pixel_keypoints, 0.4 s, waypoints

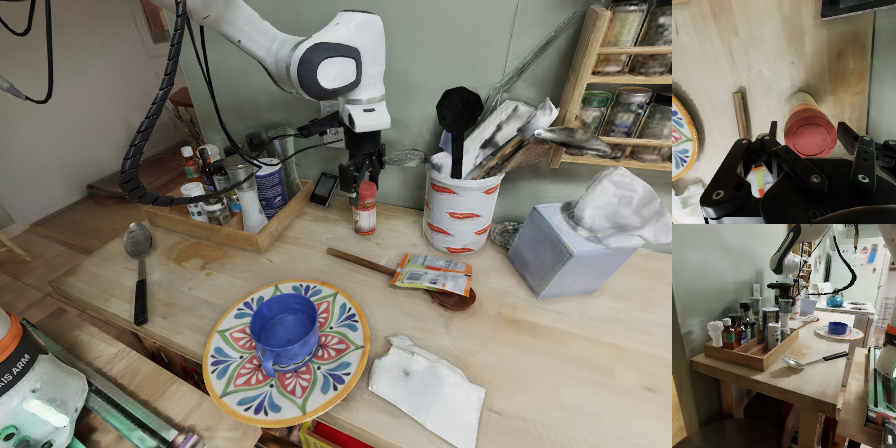R 63 -62 731, 7 83 55, 59 -48 65, 76. Camera 469, -8 -81 -58

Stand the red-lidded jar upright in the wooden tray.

R527385497524467530533456476
